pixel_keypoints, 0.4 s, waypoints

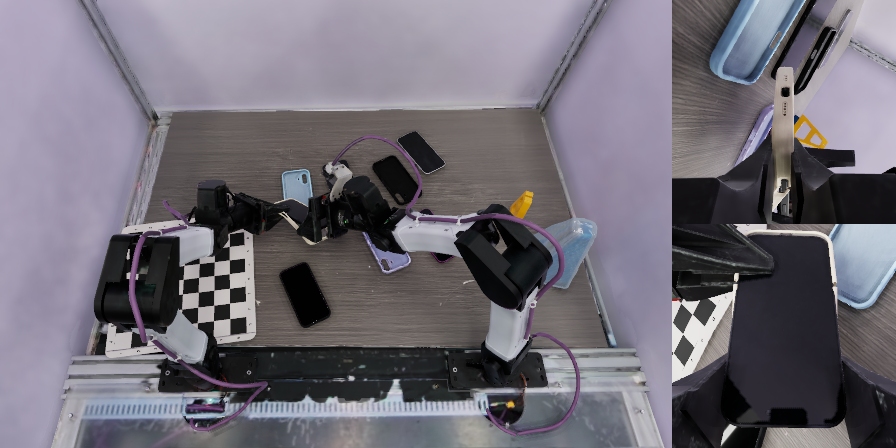R -54 1 992, -76 -14 64, 65 -30 70, 75. L -129 -33 1017, 58 -28 76, 14 -89 -44, 10. Camera 953, -2 -48 -87

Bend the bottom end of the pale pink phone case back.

R519513488467515495488499485 L409501490449474489448485486
